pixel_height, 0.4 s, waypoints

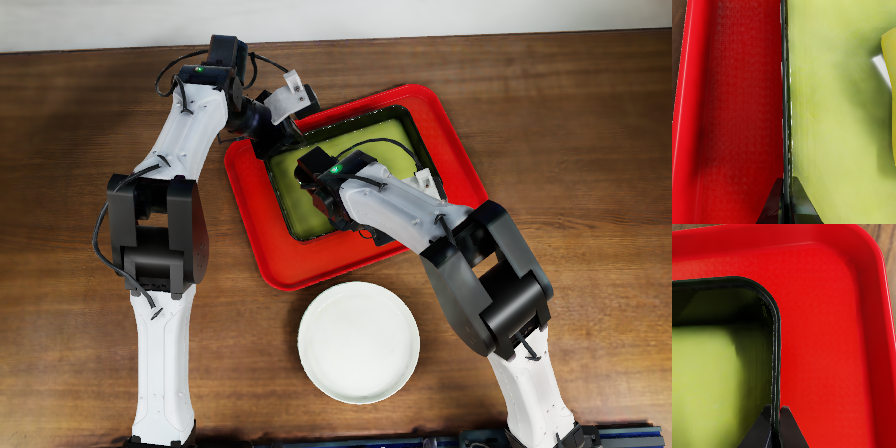R 114 843 362, 57 74 34, 33 17 -93, 3. L -68 836 483, 63 77 11, 35 -15 -92, 3. Camera 889, 0 93 37, 100 0 0

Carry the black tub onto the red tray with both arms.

R409211032498499497497 L303145034500500495497
